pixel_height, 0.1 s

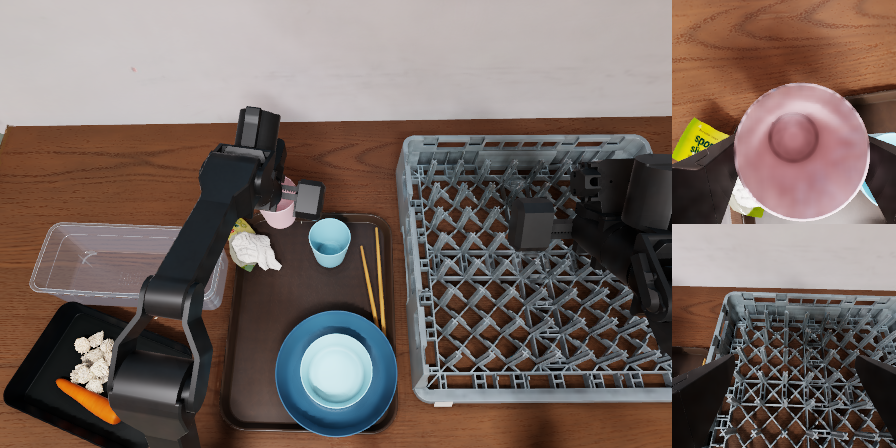R 301 529 304, -1 65 76, 100 -1 2, 86. L -108 696 411, 8 91 42, 98 0 -18, 69. Camera 837, 0 89 46, 100 0 0

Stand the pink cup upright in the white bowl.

R563204308500500500500 L281210170500505500482
